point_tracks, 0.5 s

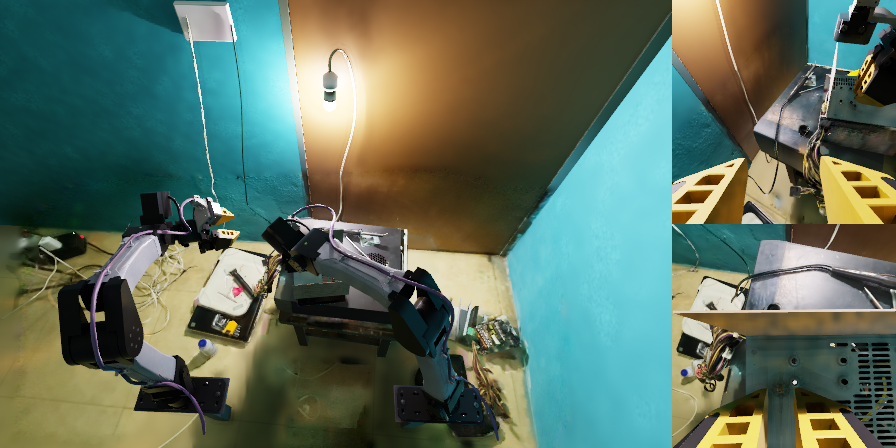R -85 87 948, -8 7 99, 99 -7 8, 13. L -266 4 923, 85 -13 51, 39 81 -45, 45. Camera 961, 2 -55 -83
0: (303.3, 257.9, 0.828)
1: (297.6, 257.3, 0.946)
2: (310.2, 256.3, 0.949)
10: (182.5, 231.9, 0.862)
11: (235.7, 235.9, 0.908)
12: (229.2, 215.5, 0.937)

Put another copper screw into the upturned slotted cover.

0: (327.3, 246.8, 0.798)
1: (317.8, 253.4, 0.914)
2: (330.5, 251.6, 0.918)
10: (182.5, 232.1, 0.862)
11: (235.7, 236.0, 0.908)
12: (229.2, 215.6, 0.937)
